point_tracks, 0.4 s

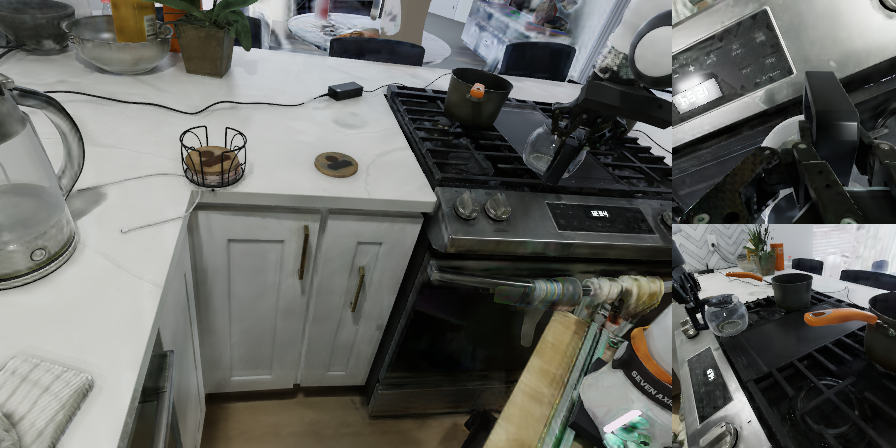R 476 -153 825, -9 64 76, -94 -32 16, 27. Camera 461, 14 -77 -62
0: (600.9, 99.0, 0.734)
1: (578.3, 153.4, 0.822)
2: (554.8, 146.9, 0.829)

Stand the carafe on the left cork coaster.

0: (580.8, 94.8, 0.701)
1: (552.4, 149.9, 0.791)
2: (542.0, 147.1, 0.794)
